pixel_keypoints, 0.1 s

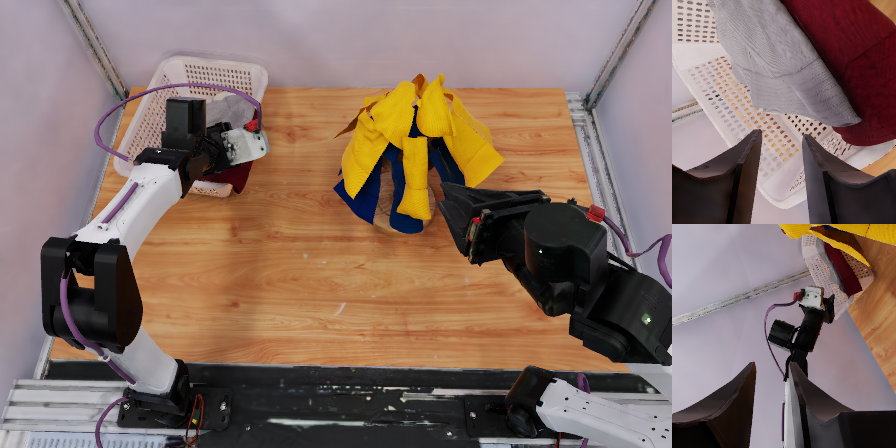R 153 -35 674, -31 -62 72, -4 77 64, 25. L -259 -146 1011, 10 -29 95, 27 93 25, 31. Camera 962, -2 -50 -87

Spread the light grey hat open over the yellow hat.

R664551500619437498612482502 L350403516374427514368395526
